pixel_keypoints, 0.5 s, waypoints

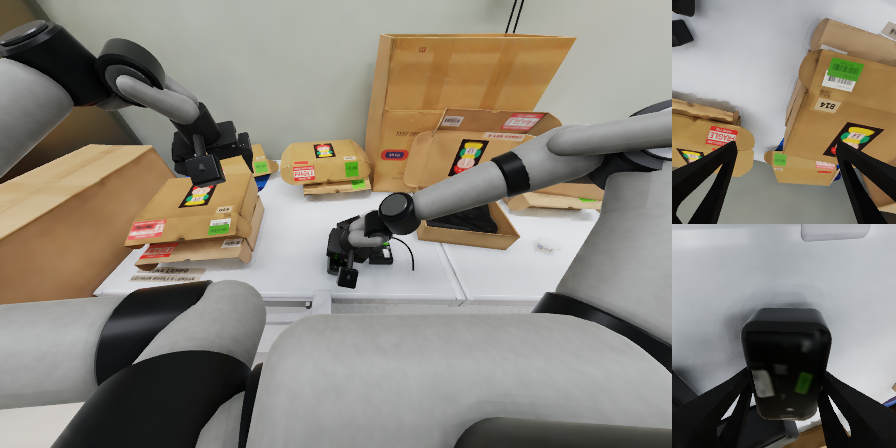R 12 92 547, -26 49 83, -96 -23 -17, 53. L -233 -112 412, -1 48 88, -94 30 -17, 89. Base. Camera 488, 0 -70 -72

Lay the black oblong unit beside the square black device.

R518523516515551513494544515 L358346500368434500419415500 B500500500
